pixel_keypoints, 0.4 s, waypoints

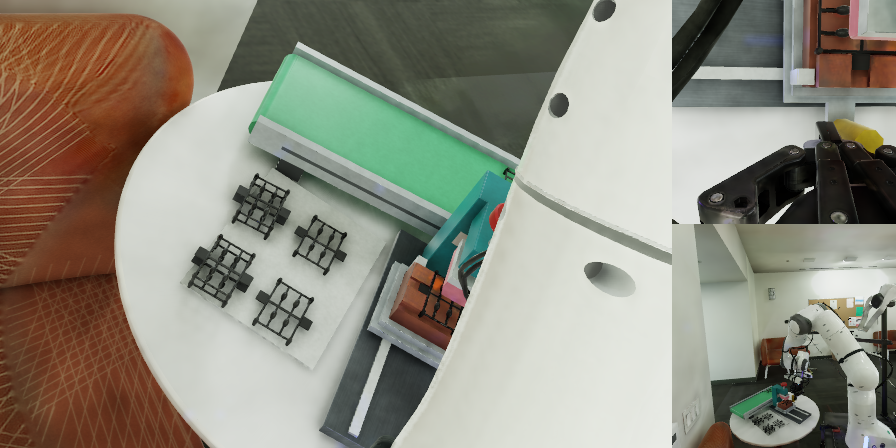R 176 133 913, -54 40 74, 33 -70 63, 0. Camera 702, 40 -60 -69

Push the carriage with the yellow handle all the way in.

R761629503670698503673680500
